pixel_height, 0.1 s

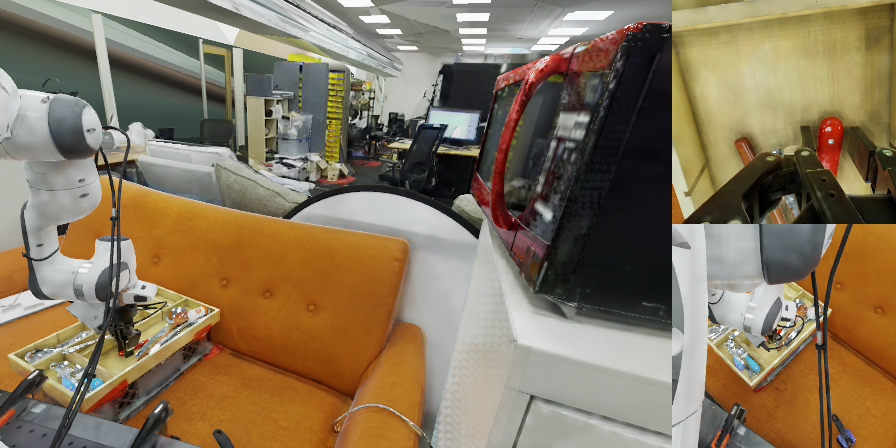R -563 707 761, -5 100 -4, -85 -2 52, 29. Camera 838, 2 35 94, 100 -6 0

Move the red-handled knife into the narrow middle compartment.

R125350130500500500497
